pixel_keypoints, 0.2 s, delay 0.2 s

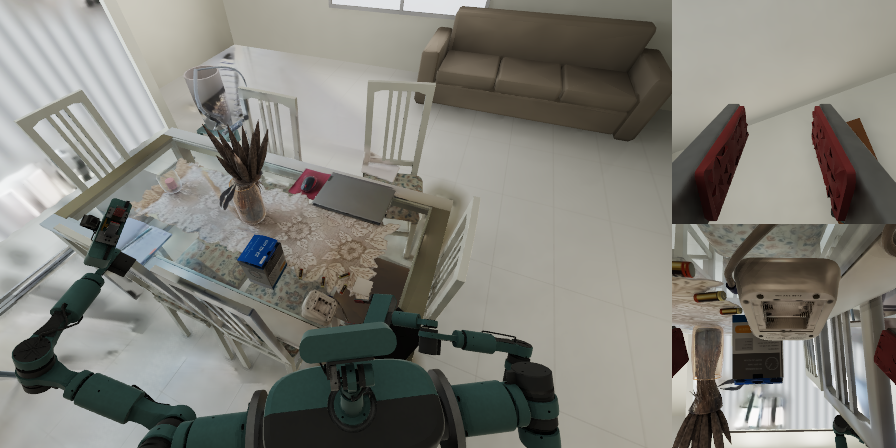R 62 319 1098, -81 5 59, -38 71 -59, 86. L -475 -13 659, 67 -33 -67, -3 89 -46, 29. Camera 1130, -3 -65 -76

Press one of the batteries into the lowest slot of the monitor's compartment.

L280513508289500516295476511
